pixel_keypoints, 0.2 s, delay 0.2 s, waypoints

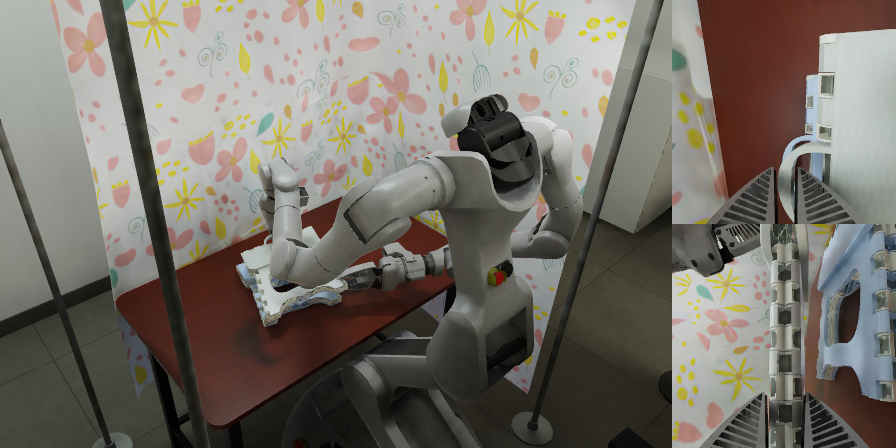R 14 160 1668, -97 17 -16, 1 73 68, 29. L -189 31 1810, -12 49 86, 41 81 -41, 16. Camera 1175, 0 -83 -56

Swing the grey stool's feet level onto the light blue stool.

R547582508506588510507602504 L439499516439535513436528510
